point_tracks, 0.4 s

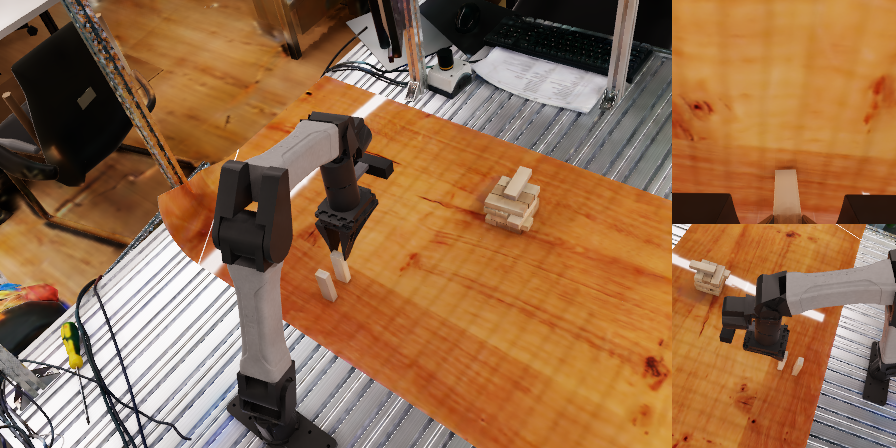R 6 51 1200, 17 70 69, 82 29 -50, 21. Camera 1002, -19 -64 -74
0: (327.4, 204.5, 1.117)
1: (330.1, 248.6, 1.210)
2: (348.6, 255.7, 1.190)

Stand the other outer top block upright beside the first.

0: (328.4, 205.5, 1.123)
1: (331.6, 248.8, 1.216)
2: (346.7, 255.0, 1.200)
